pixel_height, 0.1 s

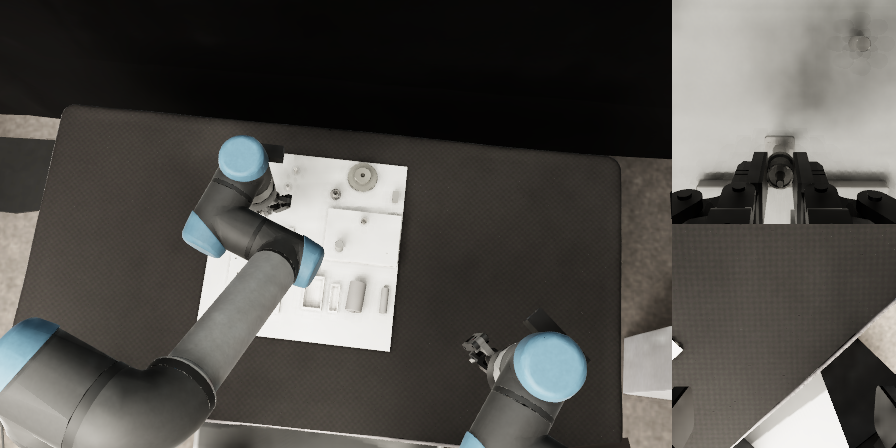R 237 1065 45, 1 100 -2, 65 -2 -76, 85. L -153 1325 390, 0 100 0, 99 0 -12, 13. Camera 1381, 0 97 26, 100 0 0

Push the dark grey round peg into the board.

R498381316 L261210054500500500487
